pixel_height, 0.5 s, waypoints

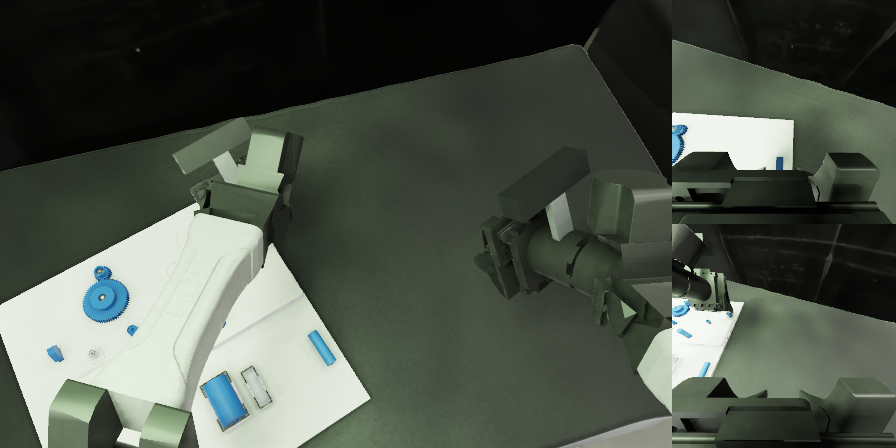R 195 620 258, -47 64 61, 80 0 60, 48. L -128 704 336, -37 76 53, 82 0 58, 44. Camera 754, 0 90 43, 100 0 0

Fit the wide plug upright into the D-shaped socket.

R497252133500500500499 L246227031499500500501
